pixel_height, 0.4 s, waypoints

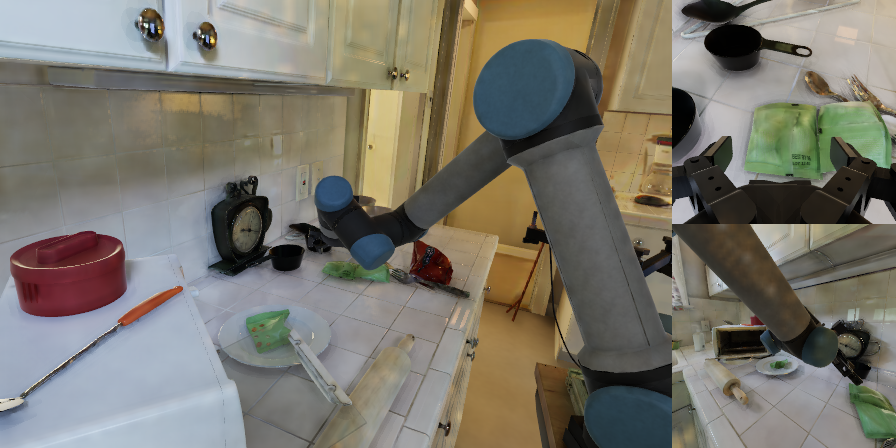R 30 394 990, 9 71 70, 99 0 -12, 85. Camera 469, 2 31 95, 100 -6 0

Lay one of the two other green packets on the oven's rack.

R339268021500502500501
